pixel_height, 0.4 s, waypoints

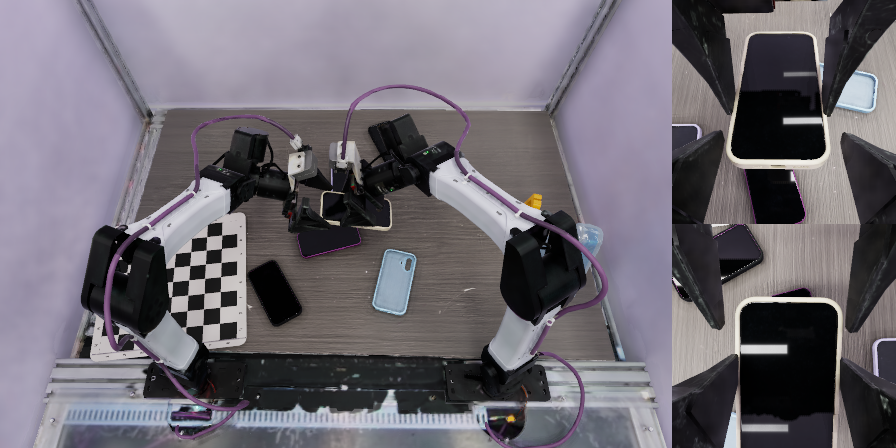R -1 776 489, -83 56 1, 2 2 100, 75. L -37 766 487, 95 31 -2, -2 -1 -100, 89. Camera 956, -2 87 50, 100 2 0

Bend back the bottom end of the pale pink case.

R345206180500500500460 L330206181499499500501
